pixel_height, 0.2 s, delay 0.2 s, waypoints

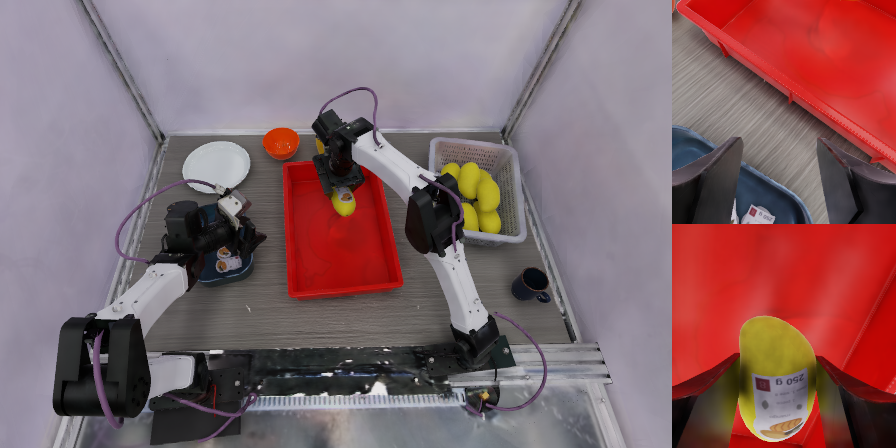R 11 814 607, -13 94 31, 93 1 36, 53. L -195 779 470, 65 37 67, 71 3 -71, 58. Camera 923, 0 85 52, 100 0 0

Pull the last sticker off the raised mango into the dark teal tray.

R337193141495574508460 L305219184535477501501
